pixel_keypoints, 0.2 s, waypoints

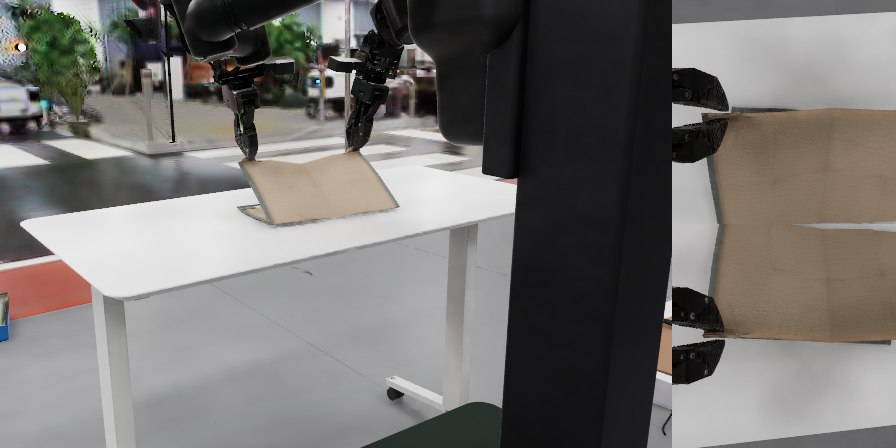R 46 -194 1709, -26 91 33, -51 -42 75, 9. L -199 -156 1565, 5 86 51, 50 43 -76, 9. Camera 378, 0 -97 -25

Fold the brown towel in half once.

R527344519515414521511410517 L402355520409429522406424517
